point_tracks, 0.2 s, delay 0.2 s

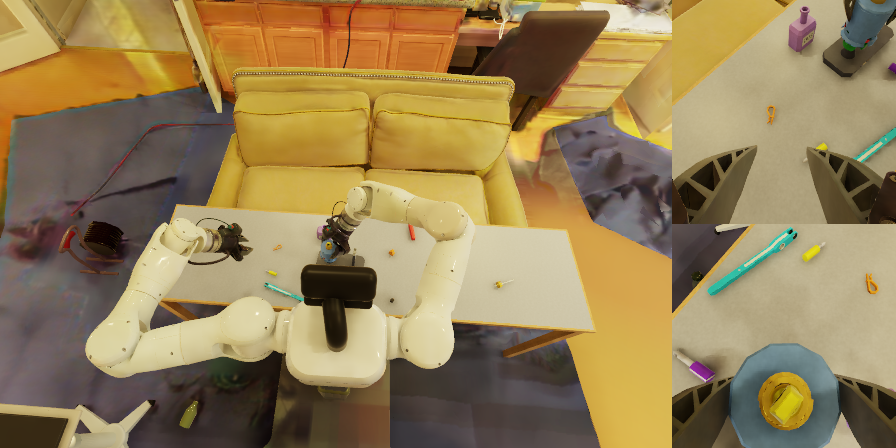R -26 96 1296, -43 62 66, -46 -78 43, 62. L -314 79 1223, 46 13 88, 56 73 -40, 39. Camera 1500, 0 -49 -87
0: (343.3, 230.1, 1.217)
1: (334.1, 258.1, 1.278)
2: (324.4, 240.6, 1.313)
10: (222.7, 243.4, 1.118)
11: (251.8, 252.4, 1.211)
12: (244.3, 240.0, 1.235)

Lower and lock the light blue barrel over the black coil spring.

0: (343.2, 230.9, 1.223)
1: (331.6, 254.3, 1.294)
2: (326.8, 245.5, 1.311)
10: (222.8, 243.4, 1.118)
11: (251.9, 252.4, 1.211)
12: (244.4, 239.9, 1.235)
